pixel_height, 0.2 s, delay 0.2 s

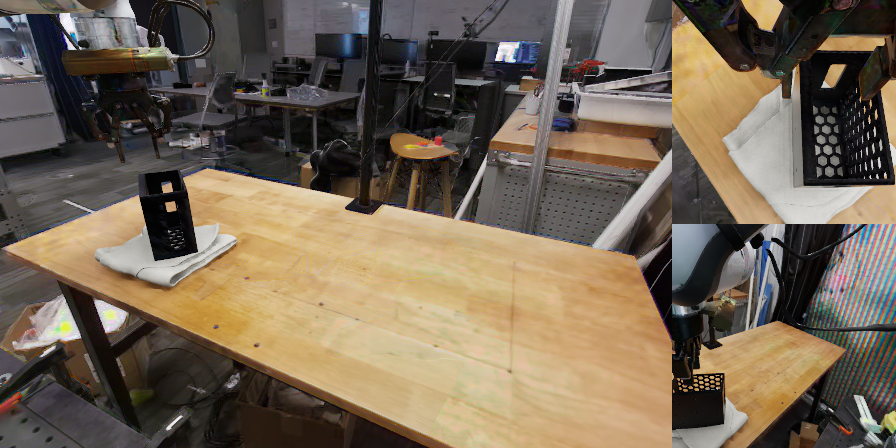R -352 200 656, 2 100 1, 91 -3 42, 54. Camera 408, 1 45 89, 100 -2 0

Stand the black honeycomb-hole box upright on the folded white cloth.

R135154211497498504499
